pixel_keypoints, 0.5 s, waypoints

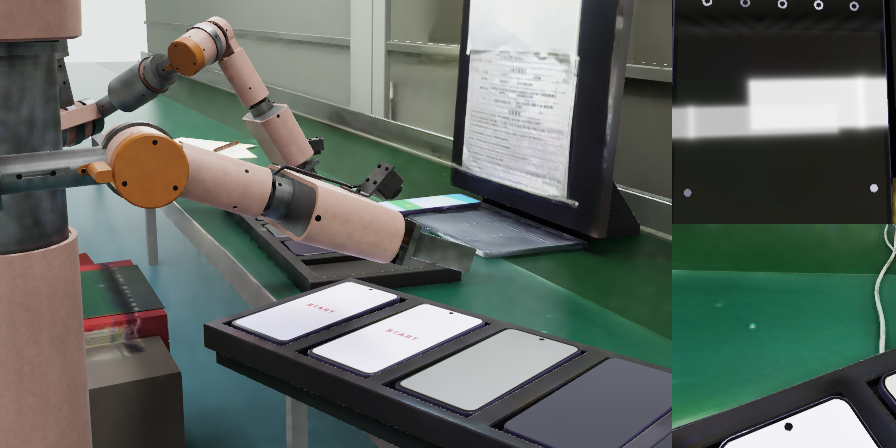R 92 20 814, 87 26 42, 37 20 -91, 78. L -32 -41 1383, 49 82 30, 33 15 -93, 78. Camera 330, 0 -97 -24

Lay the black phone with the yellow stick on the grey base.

R486482500 L443370492491475499472455498
